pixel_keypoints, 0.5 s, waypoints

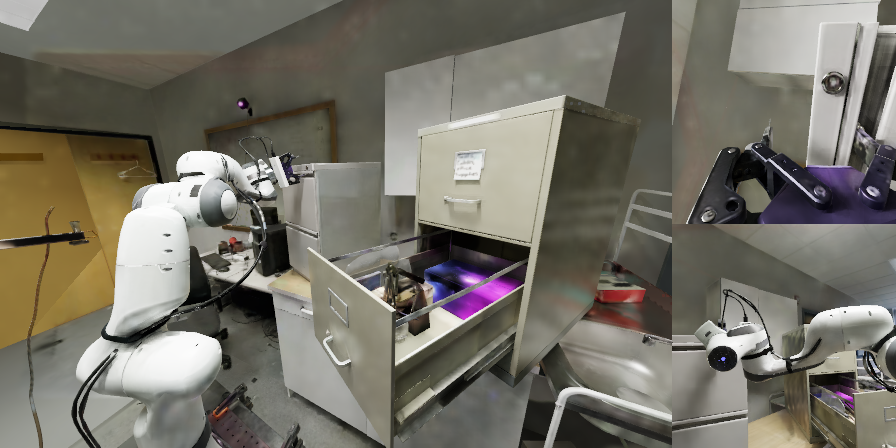R -172 -296 1081, 75 -43 50, 26 89 37, 83. Camera 639, -5 -97 -24

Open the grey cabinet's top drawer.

R441419485458390480466421484
